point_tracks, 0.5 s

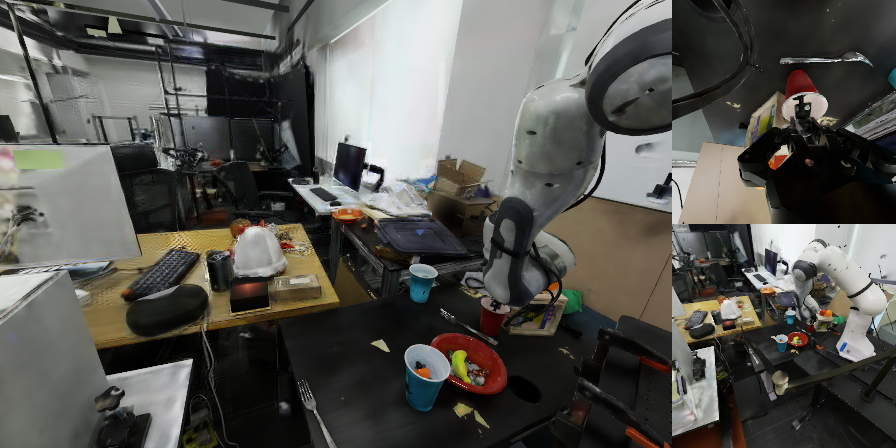R 492 224 805, 34 71 62, -65 -29 70, 30. Camera 602, 4 -93 -36
0: (501.3, 274.6, 0.731)
1: (508.8, 302.4, 0.787)
2: (490.8, 294.3, 0.822)

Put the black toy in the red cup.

0: (499.2, 277.1, 0.740)
1: (501.4, 301.6, 0.807)
2: (494.3, 298.4, 0.821)
